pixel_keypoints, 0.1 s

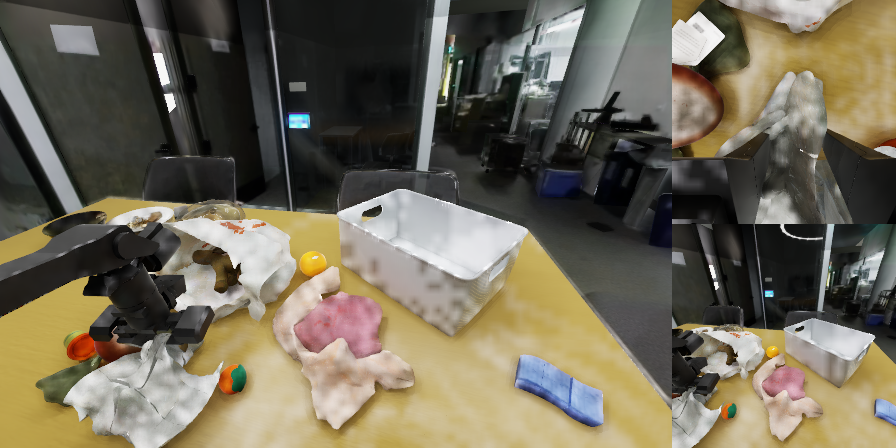R -308 227 511, 3 82 57, 100 0 -6, 39. Camera 480, -3 -89 -46

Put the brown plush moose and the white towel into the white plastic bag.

R304615487328679487338679492
